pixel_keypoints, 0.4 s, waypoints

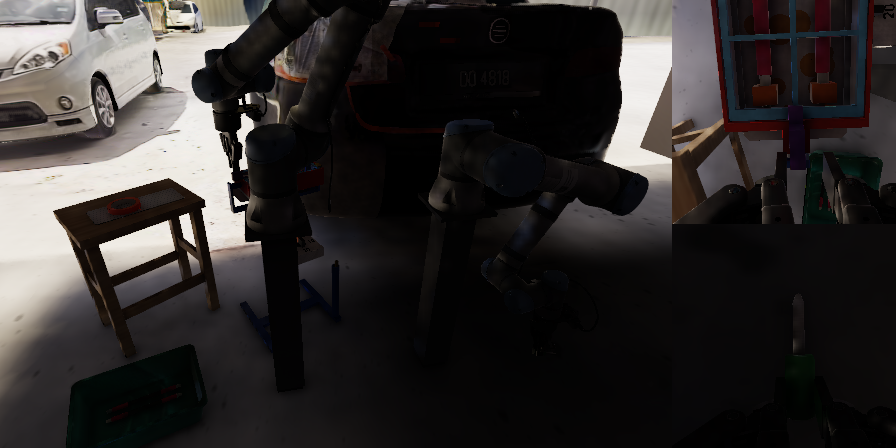R 701 437 1343, 9 87 49, 0 49 -87, 20. L -308 -177 1173, 0 85 53, 53 45 -72, 26. Camera 1096, 0 -87 -49

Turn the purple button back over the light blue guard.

R706649500699684494702691506 L377361439397420454397411452
